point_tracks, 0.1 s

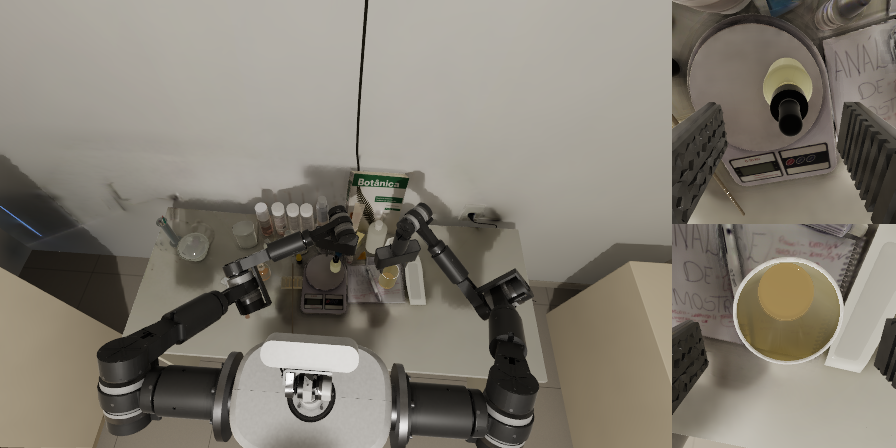R 201 153 1377, -1 50 86, 97 -22 14, 80. L -2 110 1394, -2 50 86, 97 23 -11, 53. Camera 1415, 1 -50 -86
0: (397.4, 252.2, 1.273)
1: (379.1, 270.4, 1.370)
2: (405.6, 263.7, 1.384)
10: (336.1, 238.8, 1.290)
11: (345.1, 257.0, 1.390)
12: (325.7, 252.1, 1.398)

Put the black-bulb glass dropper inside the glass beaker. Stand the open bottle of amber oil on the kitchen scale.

0: (398.1, 250.7, 1.264)
1: (379.5, 268.9, 1.361)
2: (406.2, 262.3, 1.375)
10: (336.0, 236.8, 1.278)
11: (345.2, 255.2, 1.377)
12: (325.6, 250.4, 1.385)
